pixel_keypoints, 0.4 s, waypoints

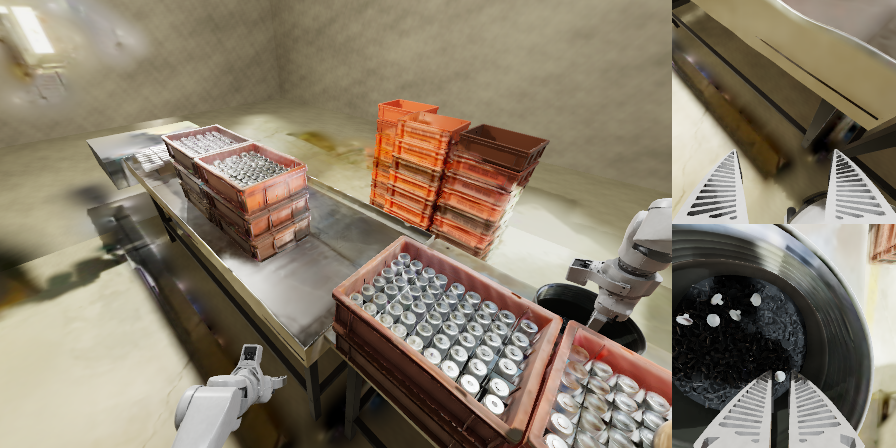R 673 277 718, 18 78 60, 73 -52 45, 21. L -215 462 806, -2 41 91, 100 2 2, 119. Base. Camera 799, 0 -81 -58

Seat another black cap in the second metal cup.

R770618510749667507752651508 B500500500
